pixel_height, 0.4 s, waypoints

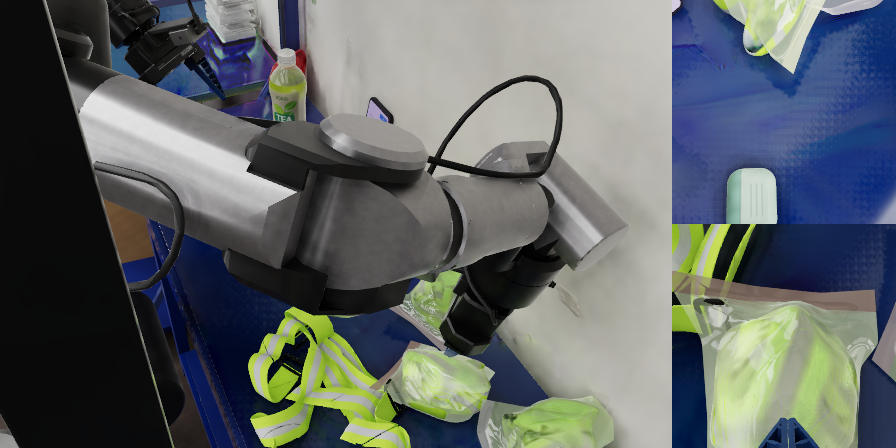R 145 690 546, -26 96 13, 44 0 90, 0. L -218 613 978, 64 72 -27, -40 0 -92, 101. Camera 789, 0 66 75, 100 0 0

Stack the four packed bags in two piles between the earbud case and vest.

R453349099501500500572 L203110176
